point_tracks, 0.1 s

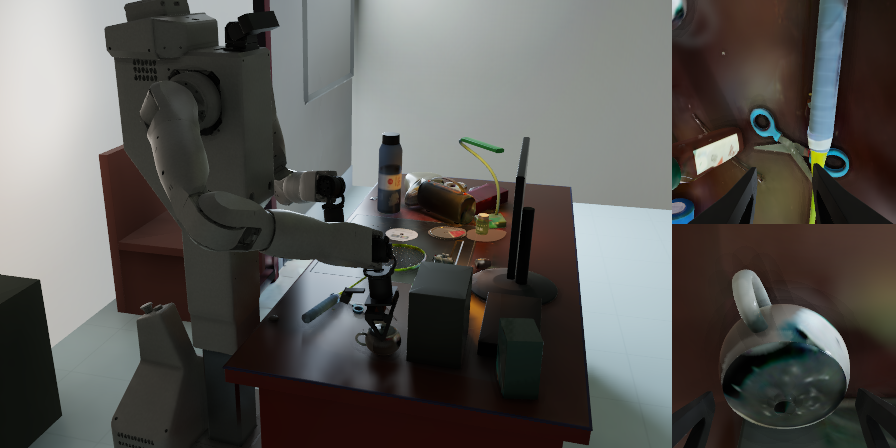R 123 261 1726, 11 94 31, 24 -33 91, 89. L 6 101 1944, 9 99 -6, -86 11 50, 34. Camera 905, 0 -94 -34
0: (380.2, 283.6, 1.688)
1: (380.5, 337.4, 1.676)
2: (388.2, 317.2, 1.775)
10: (334.2, 217.7, 1.951)
11: (329.9, 260.3, 1.958)
12: (346.3, 258.7, 1.930)

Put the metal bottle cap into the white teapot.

0: (380.6, 280.9, 1.685)
1: (380.8, 334.9, 1.672)
2: (388.5, 314.6, 1.773)
10: (334.1, 217.6, 1.951)
11: (330.0, 260.3, 1.957)
12: (346.3, 258.7, 1.930)
